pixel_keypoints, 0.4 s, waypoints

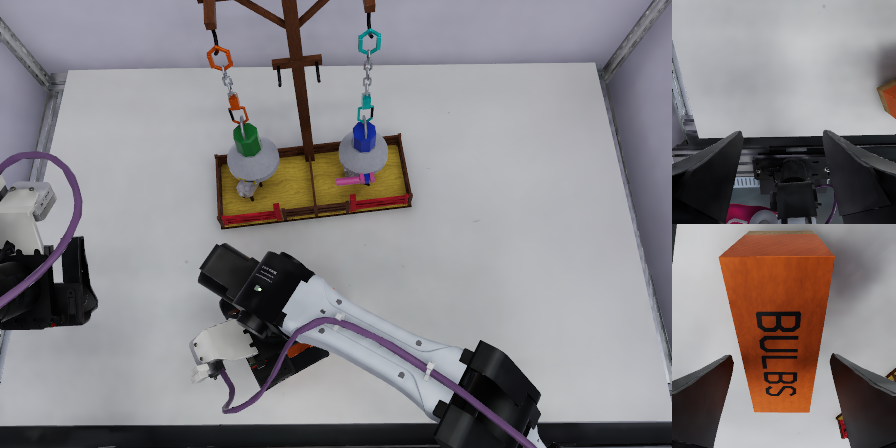R -64 159 791, -14 46 88, -49 -80 34, 86. L -349 94 670, 2 -12 99, 100 -1 -2, 72. Camera 899, -2 -37 -93

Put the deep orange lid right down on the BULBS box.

R488596391484686413454575406 L167654500265610500190611500
